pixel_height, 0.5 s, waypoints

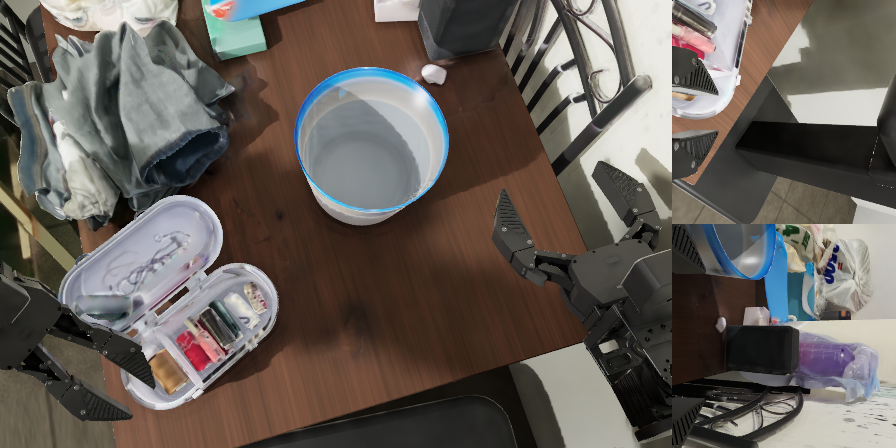R 229 635 261, -28 27 92, 96 0 29, 108. L -222 695 25, 64 61 -46, -58 0 -81, 34. Camera 777, 0 95 30, 100 0 0

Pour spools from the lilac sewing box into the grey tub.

L141398066500500500466
